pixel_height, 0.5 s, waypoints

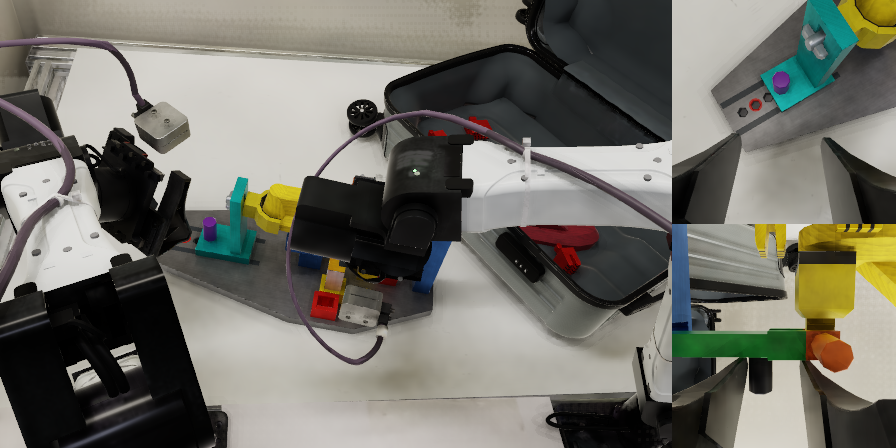R 132 518 492, 10 69 72, -99 0 13, 40. L -134 580 481, 54 55 64, 78 -5 -62, 59. Camera 710, 10 76 64, 99 -13 0

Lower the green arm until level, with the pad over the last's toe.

R396216201505501497501 L167216130500500500501
